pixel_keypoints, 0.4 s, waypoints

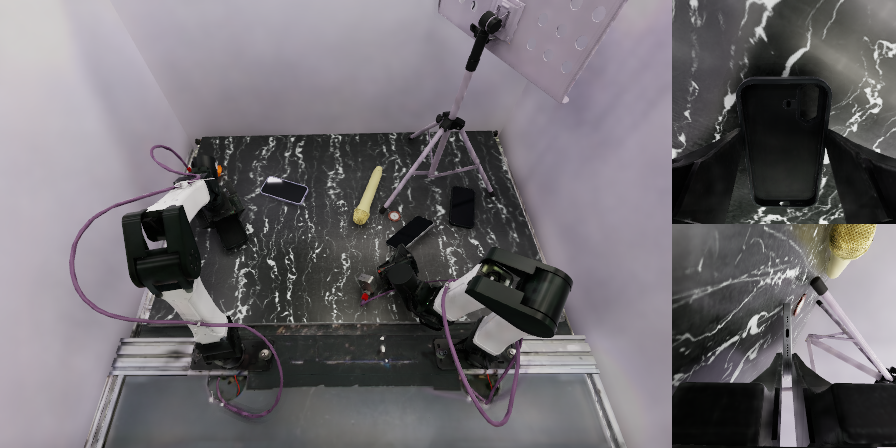R 182 75 903, -22 -51 83, -35 -75 -55, 8. L -341 -19 964, -19 15 97, 86 -45 24, 75. Camera 851, -2 -51 -86

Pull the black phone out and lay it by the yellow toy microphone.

R580579505563542500562535505 L384481506399487500382498510
